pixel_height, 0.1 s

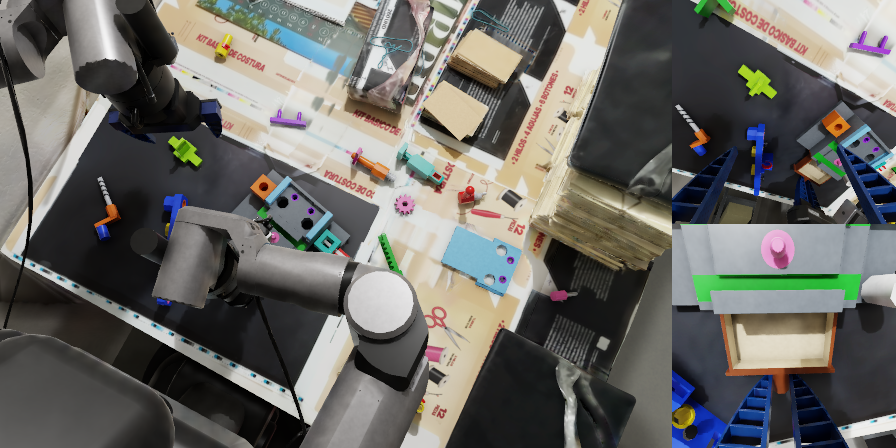R -186 941 97, 2 100 0, 75 -1 -66, 16. L -251 802 323, 7 100 -5, 100 -7 7, 102. Camera 971, 0 98 22, 100 0 0

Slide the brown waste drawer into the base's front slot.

R241275028499501501484 L183137169
